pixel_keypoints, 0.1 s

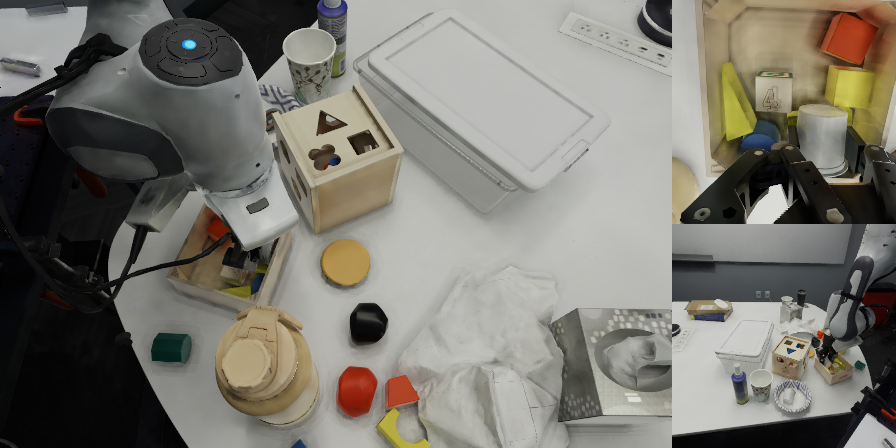R -106 32 619, 0 46 89, 25 -86 45, 41. Camera 612, 0 -46 -89

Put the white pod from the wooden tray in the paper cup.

R396422404413508436418489408
